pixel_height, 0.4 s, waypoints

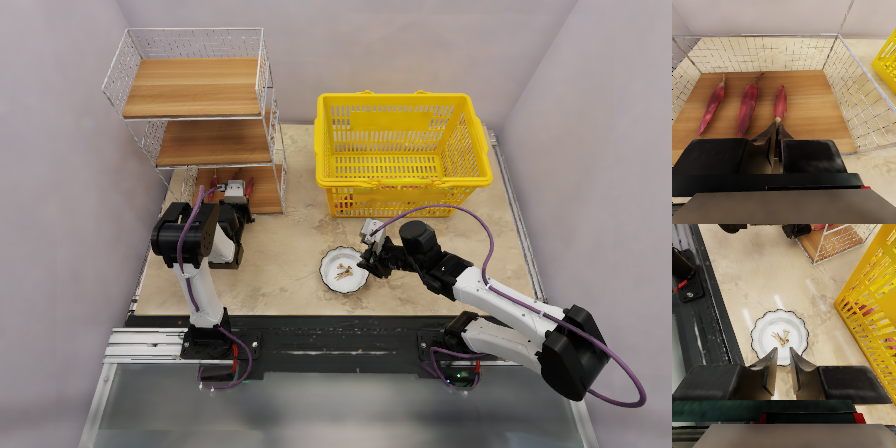R 75 832 353, -81 49 33, 38 1 92, 22. L -274 925 592, 1 20 98, 100 -2 -1, 5. Camera 957, 1 88 48, 100 -1 0

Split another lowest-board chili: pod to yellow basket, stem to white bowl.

R361259126500496499499 L244200037500499500499
